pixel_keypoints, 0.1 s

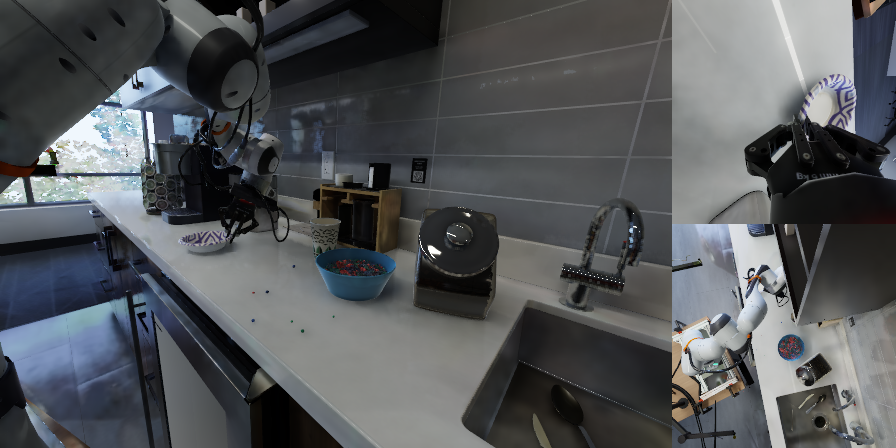R -339 46 866, -43 90 6, -84 -37 -40, 12. Camera 433, 3 -97 -23

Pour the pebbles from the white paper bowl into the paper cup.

R410472501398524498391521503
